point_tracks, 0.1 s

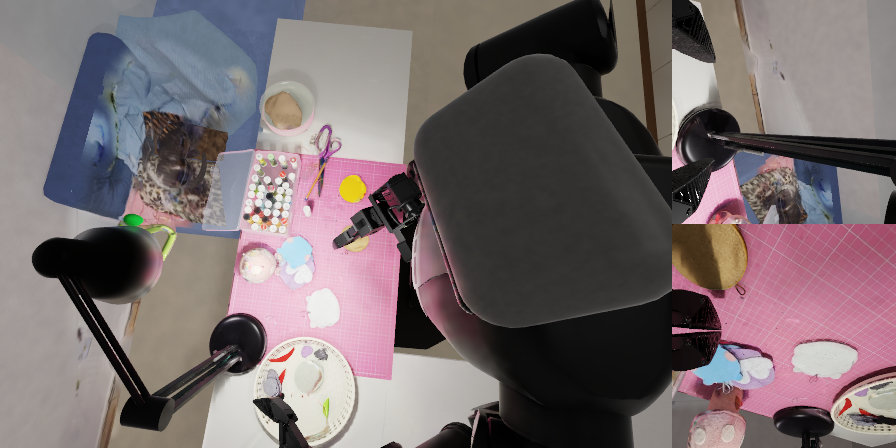R 1 59 836, -58 48 65, -65 20 -73, 0. L -176 374 583, -76 -18 62, 36 -92 18, 92. Camera 882, 0 -19 -98
0: (365.3, 224.6, 0.757)
1: (338.8, 245.2, 0.843)
2: (333.9, 247.1, 0.828)
10: (283.8, 467.3, 0.509)
11: (253.7, 394.1, 0.593)
12: (228.8, 456.2, 0.573)

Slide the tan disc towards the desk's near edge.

0: (365.4, 226.5, 0.760)
1: (339.0, 246.5, 0.846)
2: (334.1, 248.6, 0.832)
